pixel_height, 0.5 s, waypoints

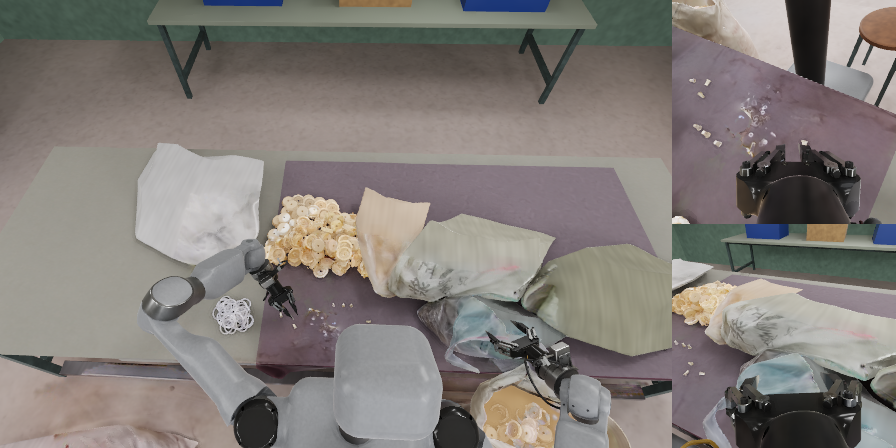R 484 1125 362, -28 60 75, 93 0 36, 88. L -162 1298 461, 42 81 -41, -83 16 -54, 18. Camera 1350, -1 84 55, 100 1 0

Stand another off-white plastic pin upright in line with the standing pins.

L291319031481512509499
